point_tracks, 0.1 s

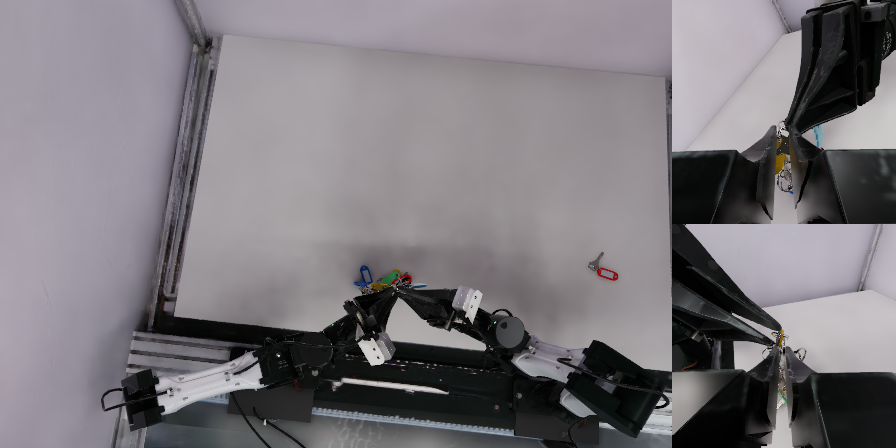R 135 132 1175, -89 -44 -13, 40 -89 23, 1. L 103 139 1154, 86 -50 9, 46 84 29, 9. Camera 1369, 0 -23 -97
0: (459.3, 318.4, 1.190)
1: (403.6, 297.6, 1.172)
2: (407.7, 287.5, 1.177)
10: (335.8, 329.9, 1.143)
11: (393.4, 303.2, 1.158)
12: (386.7, 290.8, 1.149)

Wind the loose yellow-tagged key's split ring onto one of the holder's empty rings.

0: (461.9, 316.4, 1.190)
1: (406.5, 294.6, 1.173)
2: (410.5, 285.2, 1.177)
10: (338.5, 331.1, 1.129)
11: (393.5, 299.9, 1.155)
12: (386.1, 287.5, 1.146)
